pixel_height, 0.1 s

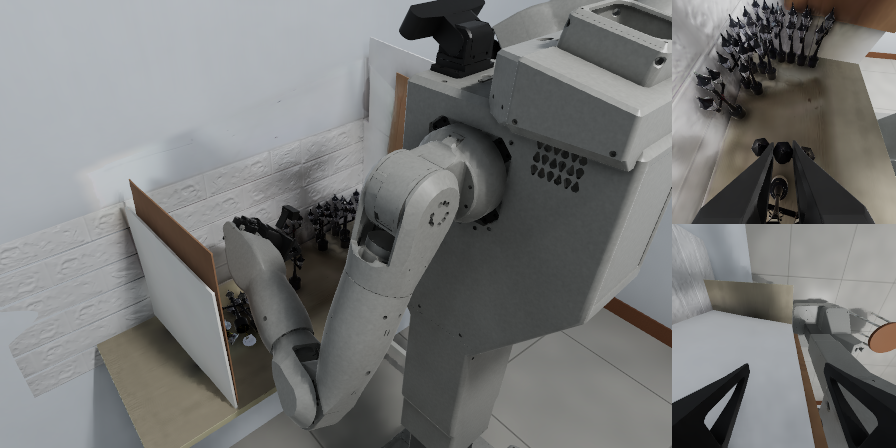R 338 556 1195, -2 100 -1, 64 0 -77, 90. L -111 832 1091, 53 66 53, 70 0 -71, 22. Camera 965, 0 56 83, 100 0 0

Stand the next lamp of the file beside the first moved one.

R469139409500500500499 L293251133499499502485
